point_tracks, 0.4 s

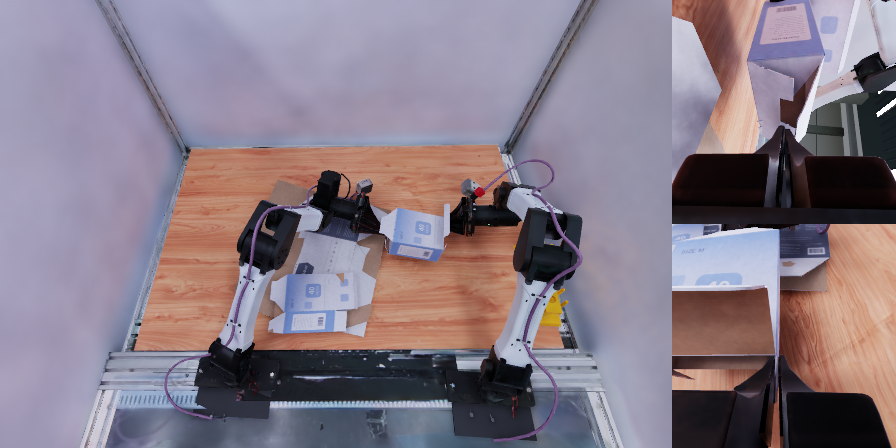R 300 0 1034, -95 -1 30, 20 -75 62, 2. L 128 15 1009, 97 24 -7, 7 -53 -85, 0. Camera 953, -2 -53 -85
0: (485.7, 224.4, 0.998)
1: (440.5, 227.1, 1.027)
2: (440.7, 221.2, 1.041)
10: (340.3, 219.3, 1.017)
11: (382.5, 227.6, 1.000)
12: (381.2, 231.2, 1.017)

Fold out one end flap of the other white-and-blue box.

0: (485.9, 224.4, 0.998)
1: (440.7, 226.7, 1.028)
2: (440.8, 221.5, 1.040)
10: (344.1, 209.5, 0.979)
11: (388.2, 216.7, 0.964)
12: (386.9, 220.6, 0.981)
